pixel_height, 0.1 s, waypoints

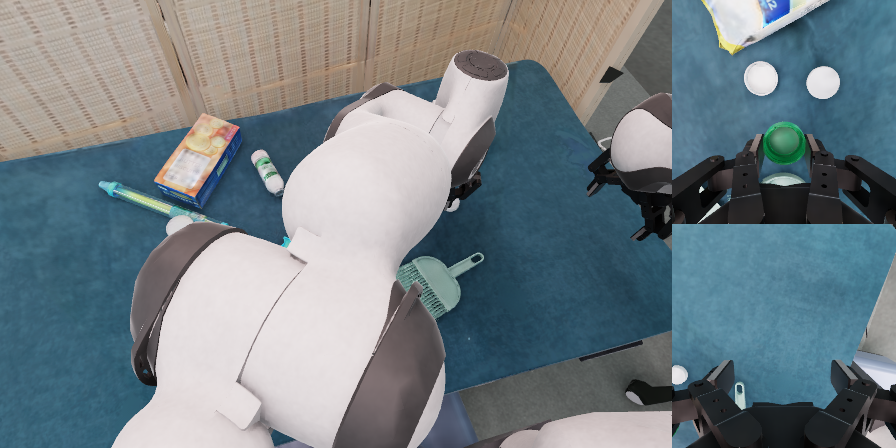R 439 638 375, 0 100 0, 51 0 -86, 85. L 185 753 469, 0 100 0, 100 0 -6, 35. Camera 840, 0 87 49, 100 0 0

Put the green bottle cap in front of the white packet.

R615213203500500499501 L438210044500492501477
